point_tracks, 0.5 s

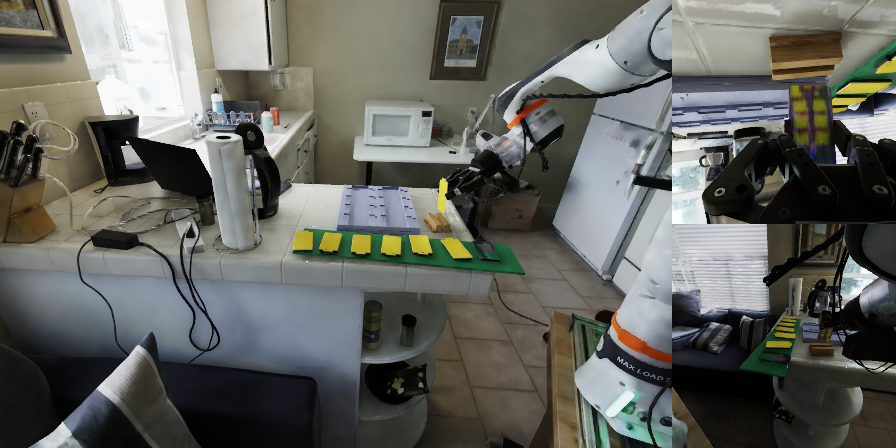R 319 -89 967, -81 58 9, 13 32 -94, 48. Camera 460, 1 -89 -45
0: (480.1, 168.9, 0.956)
1: (440.4, 190.9, 0.998)
2: (450.6, 196.3, 0.935)

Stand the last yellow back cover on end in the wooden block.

0: (479.3, 169.2, 0.956)
1: (442.4, 192.7, 0.980)
2: (446.6, 195.0, 0.954)
